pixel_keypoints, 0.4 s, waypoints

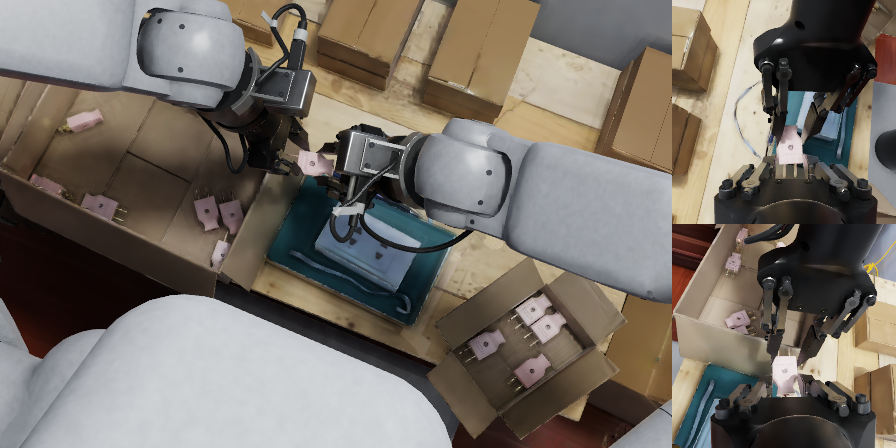R -19 -70 1146, -47 -8 88, 18 -98 1, 26. L -40 -75 1147, 31 28 91, -22 95 -22, 28. Camera 1256, 0 -19 -98

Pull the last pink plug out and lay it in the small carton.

R534416500482424500485400500 L429349499461445497473367501
